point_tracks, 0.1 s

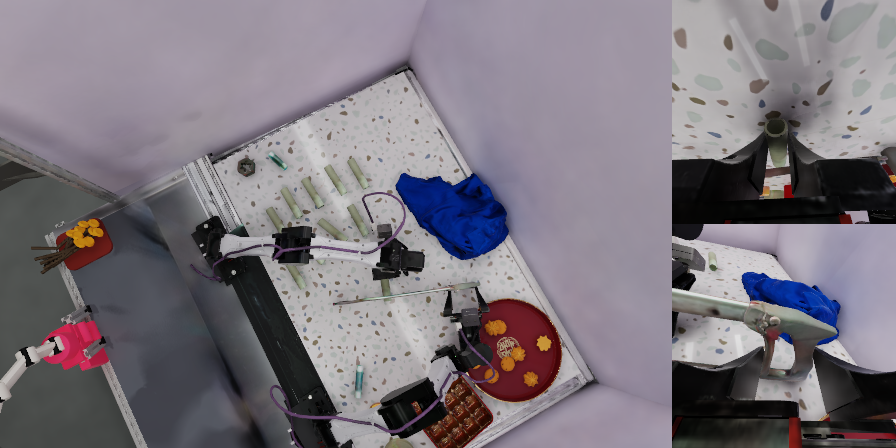R 366 186 1327, -10 -98 16, 96 -14 -25, 69. L 147 156 1414, 1 15 99, 99 -14 1, 25. Camera 1434, 0 -16 -99
0: (468.6, 330.6, 1.307)
1: (446.9, 289.8, 1.338)
2: (478.6, 286.6, 1.315)
10: (387.6, 272.9, 1.295)
11: (391.1, 273.7, 1.414)
12: (376.5, 275.8, 1.414)

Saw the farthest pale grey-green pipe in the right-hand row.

0: (453.1, 330.1, 1.303)
1: (437.9, 288.7, 1.330)
2: (455.5, 286.7, 1.314)
10: (386.9, 273.0, 1.299)
11: (386.2, 274.3, 1.418)
12: (379.8, 275.2, 1.418)
